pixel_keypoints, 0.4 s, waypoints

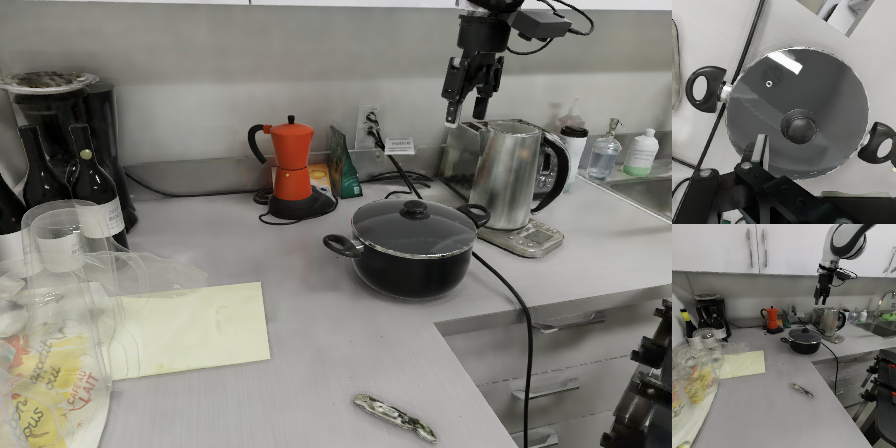R 212 -165 736, -7 89 45, -68 29 -67, 88. Camera 515, 2 -89 -46

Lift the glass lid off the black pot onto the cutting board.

R594291603601383591568402602
